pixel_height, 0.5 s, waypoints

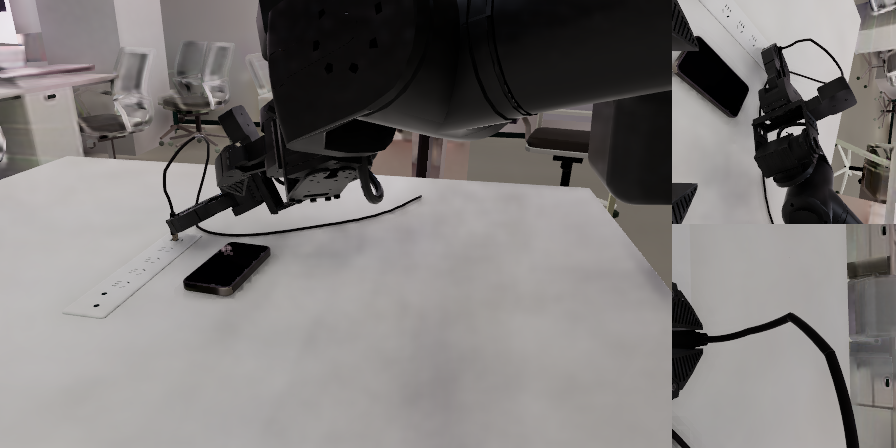R -271 325 834, -87 46 19, 22 1 98, 15. L -56 173 569, -23 53 82, 96 1 27, 99. Camera 362, 0 37 93, 100 0 0

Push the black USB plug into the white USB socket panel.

R180228027500500499485 L287182190500500500501
